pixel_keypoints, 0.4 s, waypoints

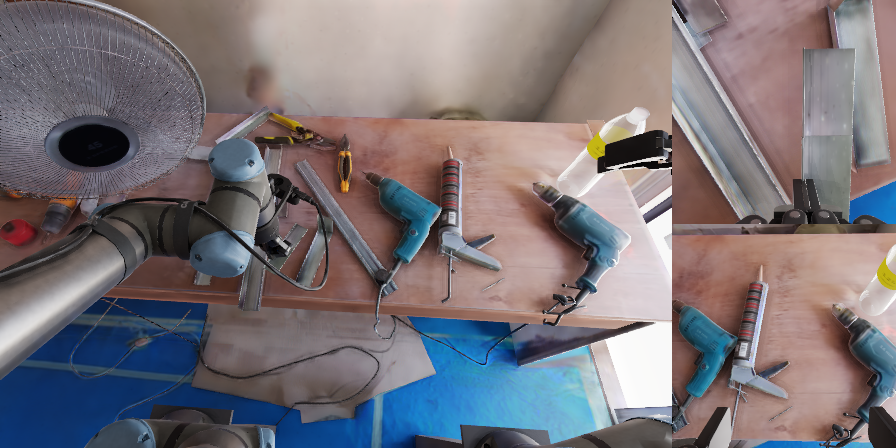R 386 -73 432, 4 4 100, 100 4 -4, 88. L -143 65 753, 3 51 86, 86 42 -28, 2. Camera 764, -3 -51 -86

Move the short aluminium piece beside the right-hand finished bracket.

L461506463487547461481545462
